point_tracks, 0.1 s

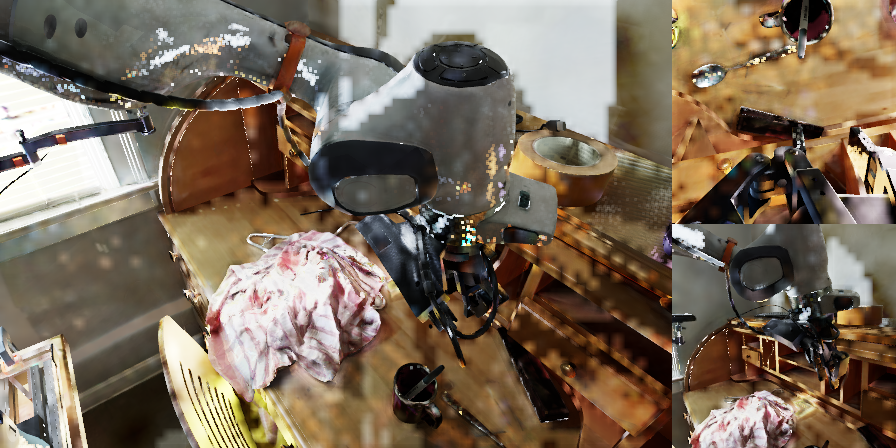R 171 99 557, 23 65 73, -39 -62 68, 38. Camera 730, 0 -77 -63
0: (461.8, 242.9, 0.470)
1: (475.9, 313.8, 0.538)
2: (450.2, 281.8, 0.577)

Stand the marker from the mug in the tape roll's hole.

0: (448.0, 277.6, 0.531)
1: (453.9, 348.2, 0.586)
2: (437.5, 316.0, 0.631)
